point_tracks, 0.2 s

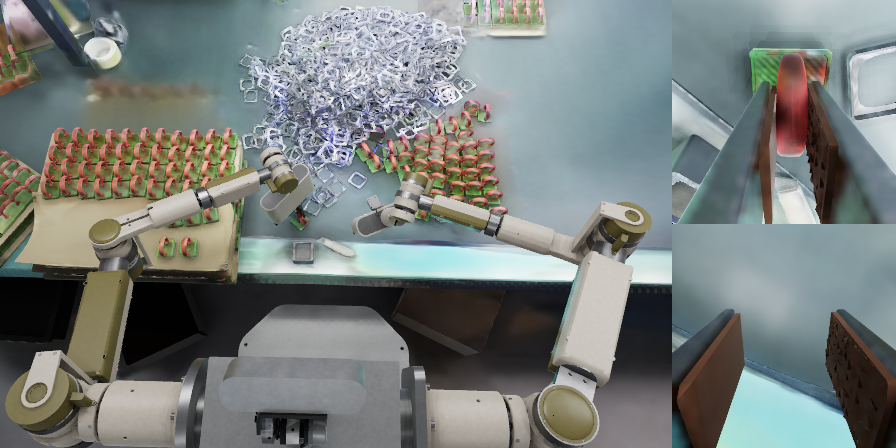R 98 -14 1287, -13 1 99, 92 -37 12, 36. L -105 -23 1349, 13 42 90, 66 -71 24, 11. Camera 1313, 0 -32 -95
0: (383.0, 217.7, 1.168)
1: (363.3, 222.5, 1.284)
2: (382.3, 214.8, 1.291)
10: (288.9, 195.3, 1.242)
11: (302.1, 211.8, 1.353)
12: (294.5, 219.8, 1.346)

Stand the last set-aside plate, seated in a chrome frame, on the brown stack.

0: (383.0, 217.7, 1.168)
1: (363.2, 222.6, 1.284)
2: (382.4, 214.8, 1.291)
10: (288.7, 194.4, 1.235)
11: (300.7, 212.5, 1.345)
12: (295.8, 217.6, 1.340)
